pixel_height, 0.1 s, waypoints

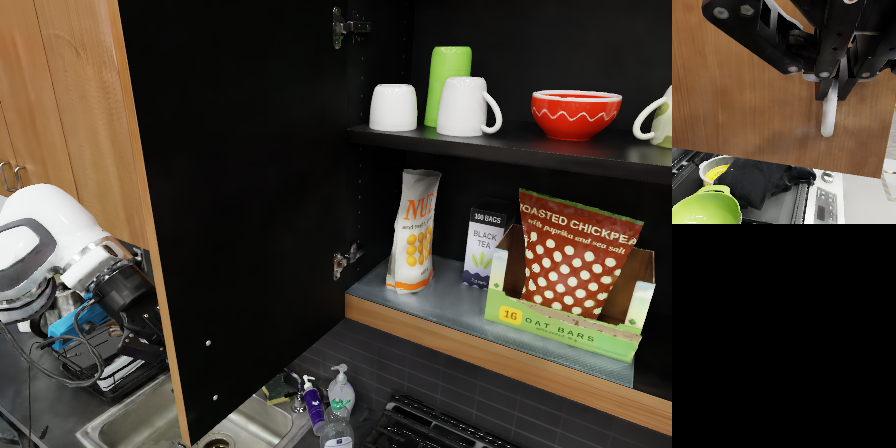R -214 434 538, 71 65 -29, -38 -1 -93, 11. Camera 1034, 0 37 93, 100 0 0

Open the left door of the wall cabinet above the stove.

R191360601501502499540
